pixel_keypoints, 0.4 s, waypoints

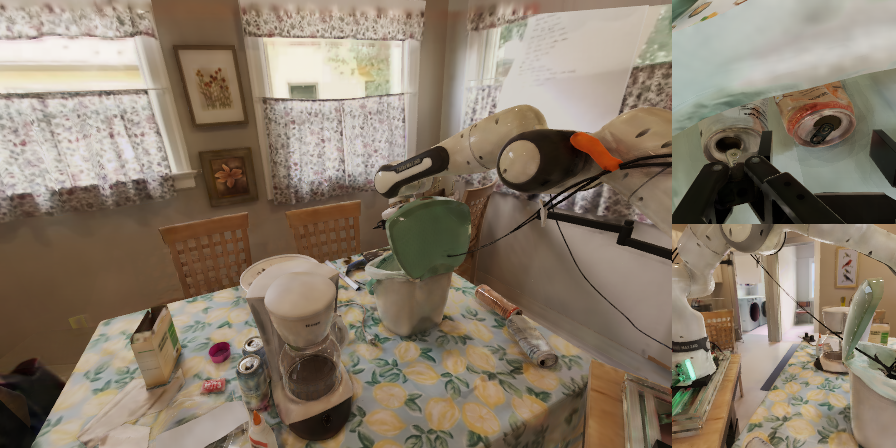R 269 137 911, 23 97 -10, 97 -23 -2, 74. Camera 662, -7 -93 -36

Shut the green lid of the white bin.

R568444443559505475592495457
